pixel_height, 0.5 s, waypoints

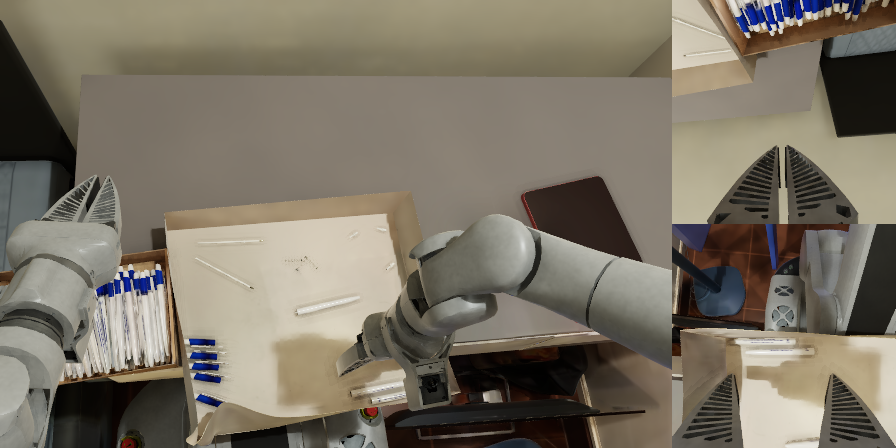R 200 839 116, 2 100 -9, -98 0 -19, 118. L -190 660 293, 0 54 84, -100 0 0, 8. Camera 881, 14 92 37, 99 -15 0

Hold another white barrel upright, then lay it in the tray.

R383363038500500500502 L100188221500500500499
